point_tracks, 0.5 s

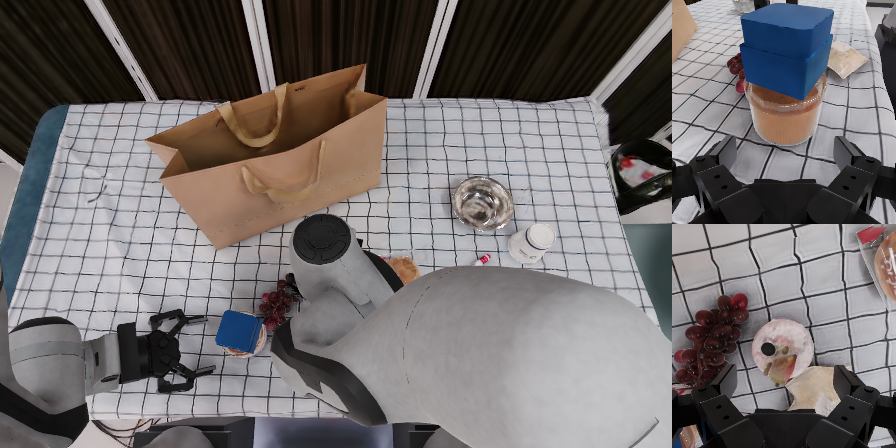R -18 147 782, 0 40 92, 97 21 -9, 85. L -247 231 789, 83 -3 56, 27 89 -35, 85. Camera 860, 0 -37 -93
0: (325.2, 284.5, 0.672)
1: (300.0, 294.9, 0.786)
2: (353.5, 307.5, 0.777)
10: (139.1, 357.7, 0.722)
11: (212.2, 372.1, 0.771)
12: (203.2, 317.7, 0.808)

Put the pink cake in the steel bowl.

0: (325.8, 284.2, 0.678)
1: (300.4, 292.9, 0.794)
2: (353.4, 305.7, 0.785)
10: (139.0, 357.7, 0.722)
11: (212.1, 372.2, 0.771)
12: (203.2, 317.6, 0.808)
